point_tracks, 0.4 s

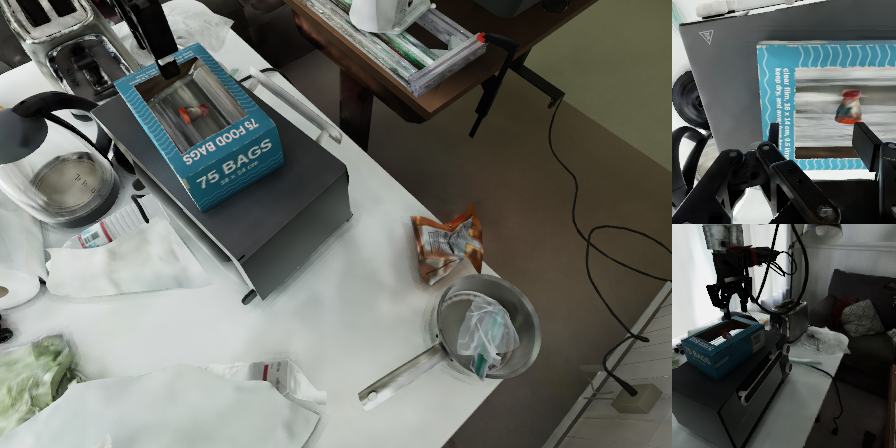R -215 -204 440, -1 44 90, 61 71 -35, 62. Camera 623, 1 -45 -89
0: (101.8, -57.3, 0.332)
1: (143.5, 37.4, 0.454)
2: (173.6, 74.9, 0.426)

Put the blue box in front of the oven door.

0: (105.6, -42.8, 0.368)
1: (143.3, 41.8, 0.490)
2: (171.2, 76.4, 0.461)
